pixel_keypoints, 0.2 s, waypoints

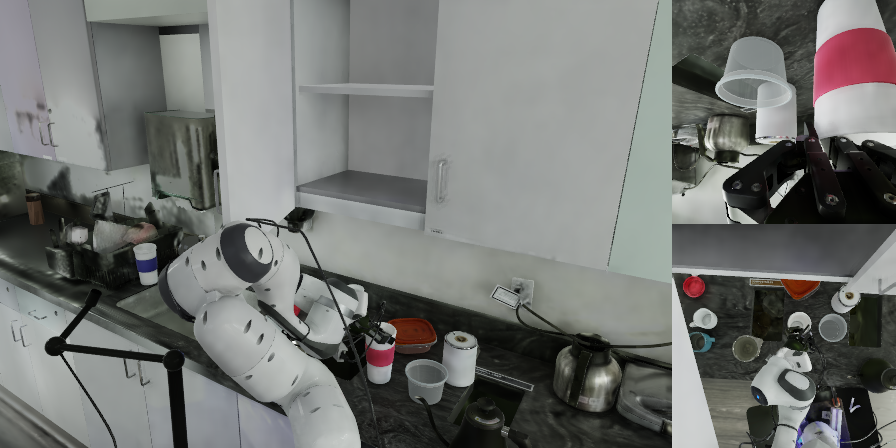R 147 321 1365, 72 50 48, -38 -29 88, 12. Camera 887, 0 -95 -31

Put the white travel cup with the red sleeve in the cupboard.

R522634493554663498551658490
